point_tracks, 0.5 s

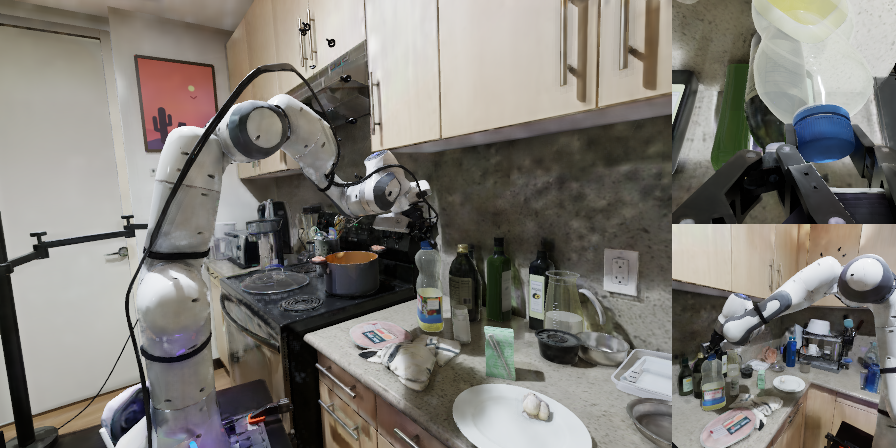R 294 64 1061, 54 74 40, -55 -6 84, 42. Camera 411, -6 -99 -11
0: (411.5, 215.7, 1.013)
1: (436.1, 245.1, 1.035)
2: (421.0, 243.0, 1.087)

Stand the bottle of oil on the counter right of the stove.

0: (412.3, 216.0, 1.013)
1: (432.0, 244.6, 1.052)
2: (426.6, 243.9, 1.070)
